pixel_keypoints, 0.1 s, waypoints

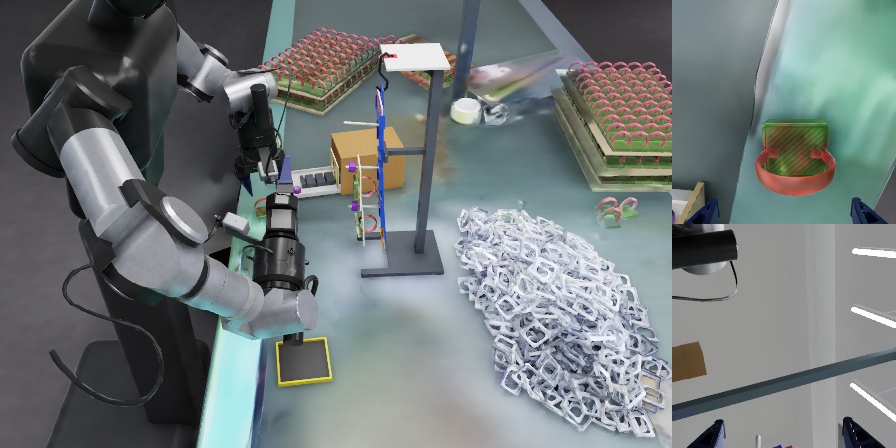R -92 -100 1098, -5 -88 48, 5 -48 -87, 57. L -182 -85 1499, 5 78 62, -95 22 -20, 64. Camera 962, -1 -78 -63

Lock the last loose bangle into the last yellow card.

R451503499451437500450402500 L424391504410456503445447506
